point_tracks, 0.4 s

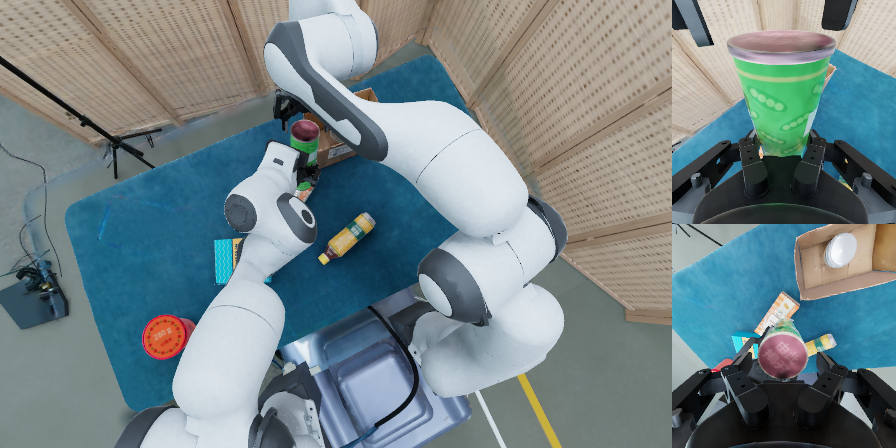R -68 -221 806, -13 51 85, 98 -7 19, 85. L -87 -160 903, 25 -43 87, 92 38 -8, 58. Camera 1101, 0 -19 -98
0: (309.9, 83.8, 0.703)
1: (283.4, 128.5, 0.796)
2: (328.8, 127.5, 0.816)
10: (284.4, 176.7, 0.799)
11: (315.9, 167.5, 0.900)
12: (288.3, 156.5, 0.906)

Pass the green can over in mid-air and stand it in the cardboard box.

0: (308.7, 96.0, 0.727)
1: (282.8, 137.3, 0.820)
2: (326.9, 136.2, 0.840)
10: (284.4, 177.3, 0.799)
11: (308.7, 165.1, 0.902)
12: (295.2, 159.8, 0.905)
